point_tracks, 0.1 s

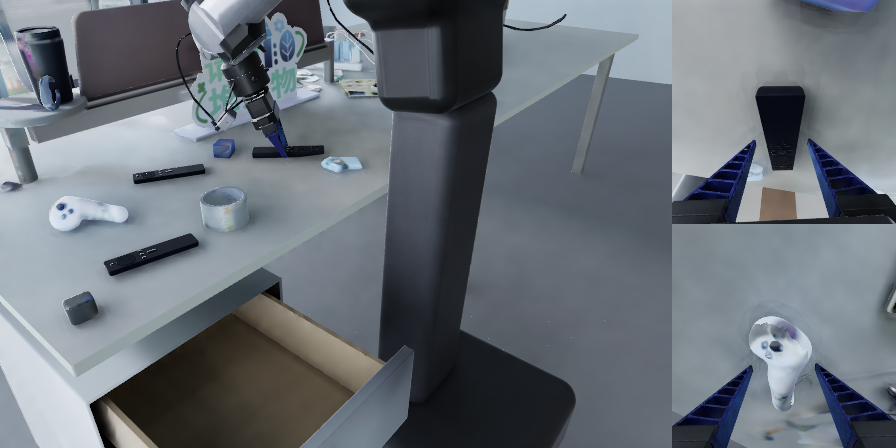R 241 -368 1539, 0 86 51, -18 -50 85, 82. L -124 -179 1236, 34 80 50, -6 -51 86, 69. Camera 754, 0 -86 -51
0: (420.5, 58.6, 1.478)
1: (422.7, 105.2, 1.496)
2: (412.1, 94.9, 1.582)
10: (263.4, 102.6, 1.177)
11: (284.4, 141.8, 1.274)
12: (283.4, 156.1, 1.198)

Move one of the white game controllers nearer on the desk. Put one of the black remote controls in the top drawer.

0: (420.5, 58.6, 1.478)
1: (422.5, 105.1, 1.498)
2: (412.2, 95.1, 1.581)
10: (263.5, 102.6, 1.177)
11: (284.5, 142.0, 1.274)
12: (283.5, 155.9, 1.199)
